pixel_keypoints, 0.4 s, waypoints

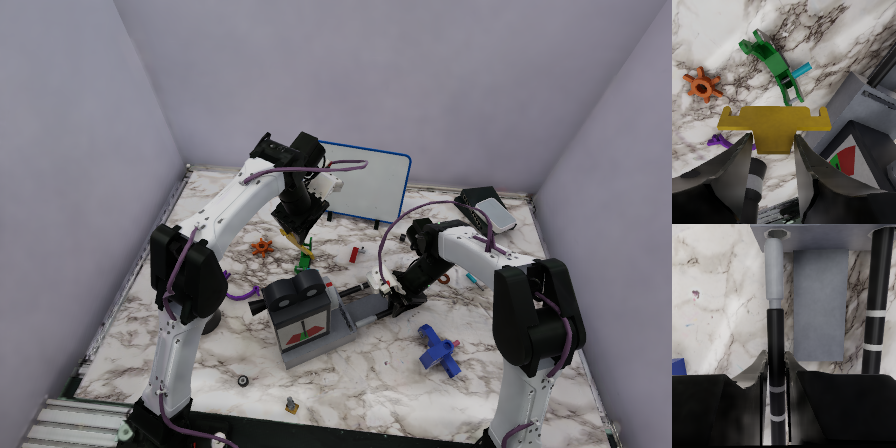R 135 199 819, -61 68 40, -41 -70 58, 15. L -90 21 814, 16 46 88, 74 53 -41, 37. Camera 810, 3 -63 -78

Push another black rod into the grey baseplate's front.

R591579503557631509553621499 L447476500468520504455507496
